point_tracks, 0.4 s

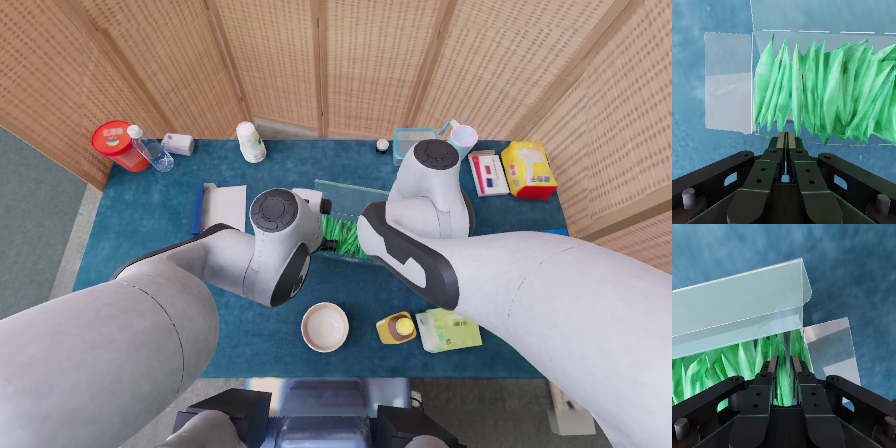R 146 21 763, -2 39 92, 91 39 -14, 12. L -51 56 746, 11 23 97, 98 14 -15, 1. Camera 829, 1 -37 -93
0: (404.9, 211.7, 0.653)
1: (388.0, 229.7, 0.765)
2: (399.8, 234.6, 0.761)
10: (305.2, 237.3, 0.631)
11: (319.7, 247.2, 0.745)
12: (311.3, 245.8, 0.748)

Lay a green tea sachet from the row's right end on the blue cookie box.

0: (404.8, 210.7, 0.662)
1: (390.6, 228.3, 0.775)
2: (398.0, 231.3, 0.773)
10: (306.0, 238.6, 0.639)
11: (319.4, 248.5, 0.753)
12: (311.6, 247.3, 0.756)
